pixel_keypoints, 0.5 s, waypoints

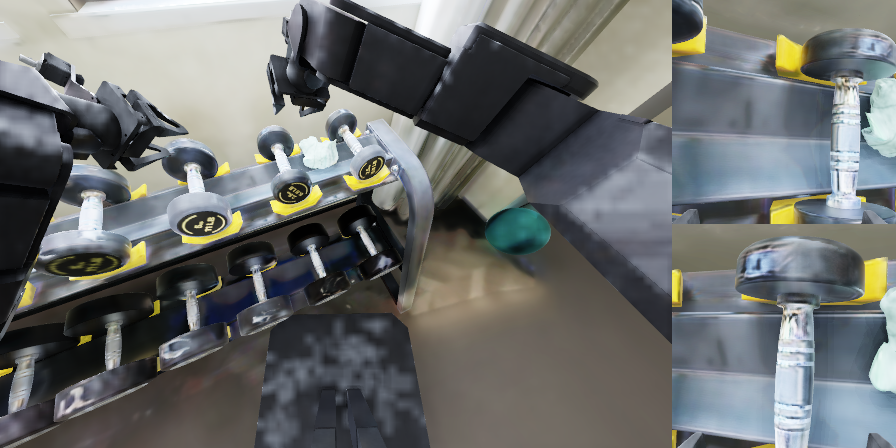R -104 -253 416, -48 12 87, 84 -20 50, 57. L -301 -152 342, 17 -23 96, 78 -56 -28, 57. Base. Camera 438, 1 -51 -86

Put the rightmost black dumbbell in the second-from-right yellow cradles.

R523208341469291387506296394 L236347500349352497324397502 B500500500
